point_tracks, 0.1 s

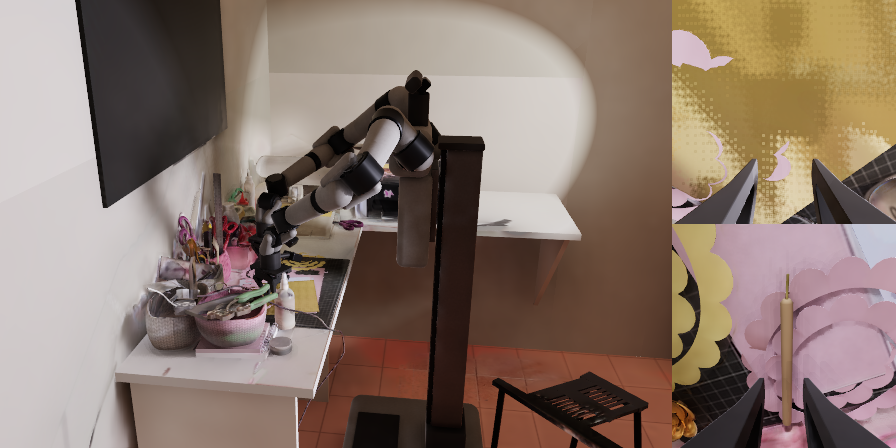R -218 117 1982, 1 93 36, -47 32 -83, 24. L -177 200 1744, 1 94 34, 78 21 -59, 34. Camera 821, 0 -94 -34
0: (265.1, 225.6, 1.939)
1: (270.7, 258.5, 2.000)
2: (262.9, 263.7, 1.964)
10: (270.2, 256.0, 1.704)
11: (279.2, 298.6, 1.728)
12: (265.3, 293.3, 1.760)

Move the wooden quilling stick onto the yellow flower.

0: (265.3, 227.7, 1.940)
1: (270.6, 260.8, 2.000)
2: (262.9, 265.8, 1.964)
10: (270.4, 258.2, 1.707)
11: (279.3, 300.6, 1.732)
12: (265.5, 295.3, 1.764)
